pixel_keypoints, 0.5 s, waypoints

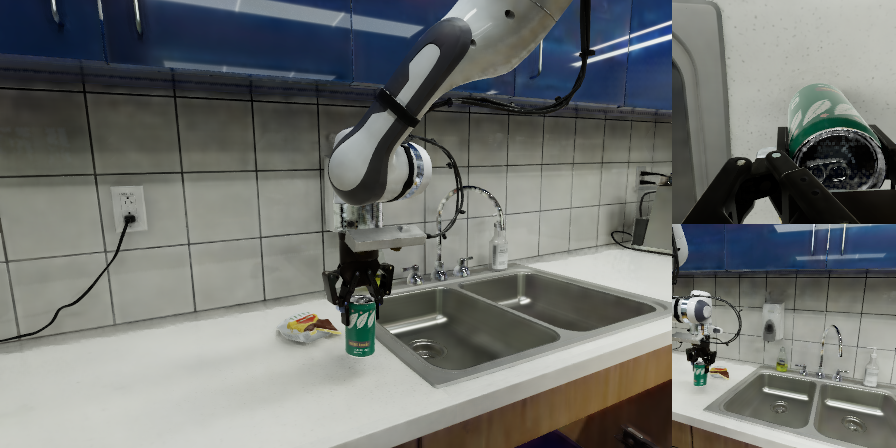R 46 176 635, 3 99 10, -91 7 -42, 59. Camera 373, -3 -99 -13

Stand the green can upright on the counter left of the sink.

R519565502529652495512659524
